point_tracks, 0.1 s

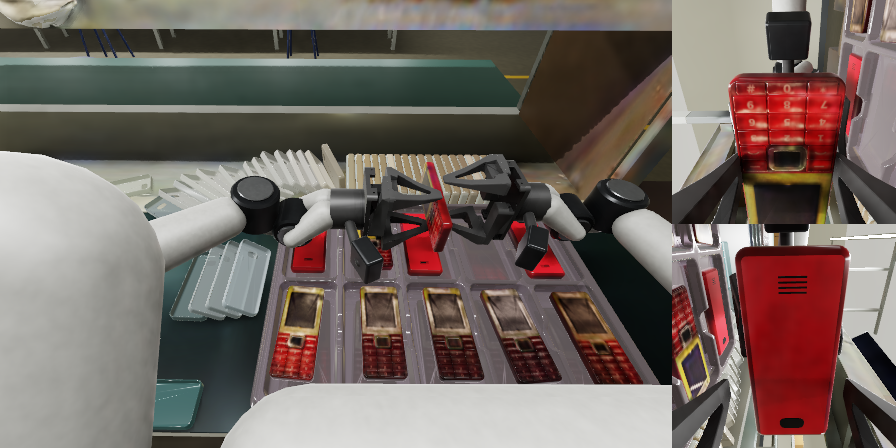R 157 -34 478, -100 -2 0, 1 -70 -72, 72. L 127 -18 459, 100 2 0, -1 68 73, 55. Base. Camera 500, 0 -70 -72
0: (528.6, 202.0, 0.478)
1: (437.9, 222.9, 0.511)
2: (453.9, 174.7, 0.445)
10: (341.2, 209.1, 0.459)
11: (422.5, 228.9, 0.486)
12: (434.1, 190.1, 0.431)
base: (0.000, 0.000, 0.000)

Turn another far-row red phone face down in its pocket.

0: (523.1, 200.7, 0.479)
1: (432.9, 221.2, 0.511)
2: (448.4, 173.6, 0.445)
10: (342.6, 216.6, 0.461)
11: (424.5, 233.9, 0.483)
12: (434.2, 200.8, 0.437)
